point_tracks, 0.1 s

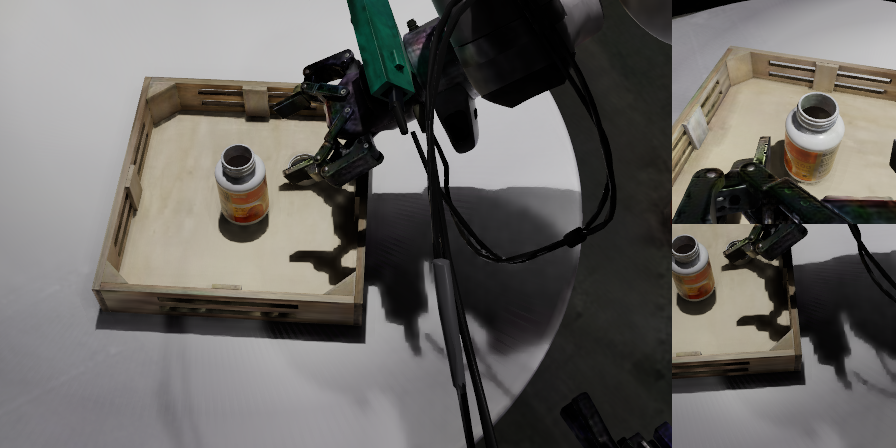R -58 -85 898, -86 38 33, -16 -83 54, 87. Camera 806, 0 -55 -83
0: (379.8, 96.5, 0.857)
1: (287.7, 184.8, 0.869)
2: (275.7, 107.5, 0.927)

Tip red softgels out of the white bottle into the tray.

0: (380.5, 99.5, 0.856)
1: (288.6, 188.4, 0.867)
2: (276.4, 110.5, 0.926)
